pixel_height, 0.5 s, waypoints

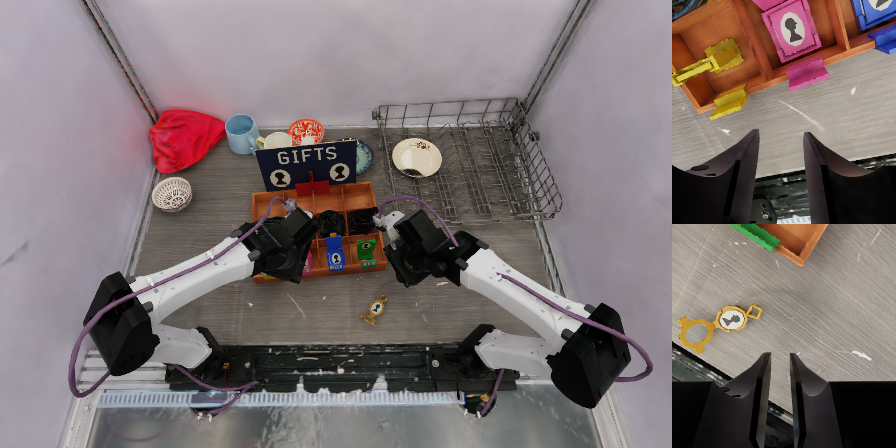R 140 856 353, -30 89 35, 79 3 61, 13. L -131 858 362, 5 92 40, 96 6 -28, 33. Camera 978, -2 87 50, 100 2 0

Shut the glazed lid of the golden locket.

R388292099498483497488 L264259150507499489499
